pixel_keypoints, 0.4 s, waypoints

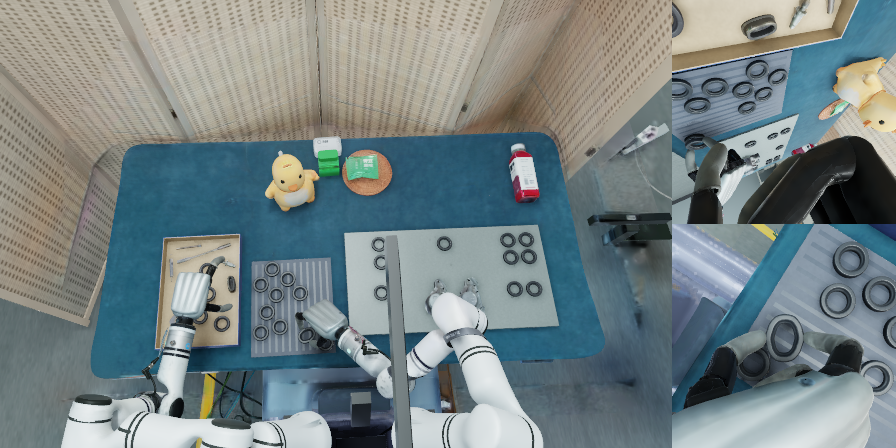R -76 294 1268, -35 55 76, -57 -77 29, 37, tips 23 97 117, 18 128 142, -2 80 88, -16 86 79, -35 85 78. L -283 147 1190, 59 -15 79, -16 -98 -7, 102, tips -9 63 143, -4 154 153, 10 74 84, 22 85 73, 39 88 65. Camera 1342, 0 -36 -93

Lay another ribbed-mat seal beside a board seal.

R536588497518624502512599502 L347607500383550500391625500t500500500
